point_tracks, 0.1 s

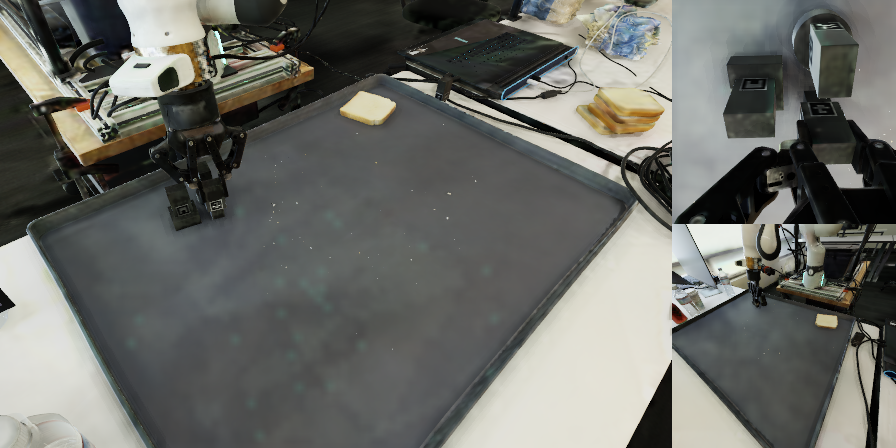R -191 -51 626, 6 81 58, 90 -30 33, 30. Camera 466, 3 -70 -72
0: (192.0, 116.2, 0.557)
1: (196.6, 195.5, 0.618)
2: (228.7, 186.6, 0.634)

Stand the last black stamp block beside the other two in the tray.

0: (193.8, 122.5, 0.550)
1: (208.9, 199.4, 0.615)
2: (221.8, 195.6, 0.622)
